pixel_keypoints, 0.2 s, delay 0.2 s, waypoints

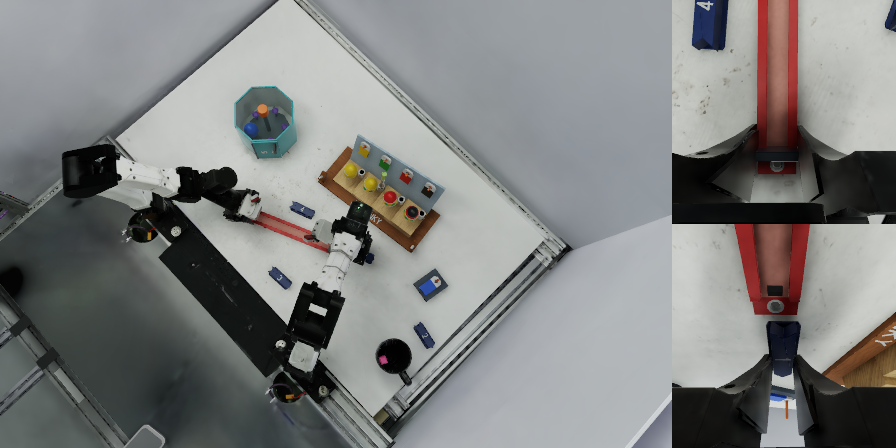R 73 85 1463, 3 22 98, 37 -91 19, 19. L -235 -25 1510, 71 42 56, -37 90 -21, 40. Camera 1487, 0 -22 -98

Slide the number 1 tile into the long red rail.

R526538507523554508526544505 L385459500418492503420482497
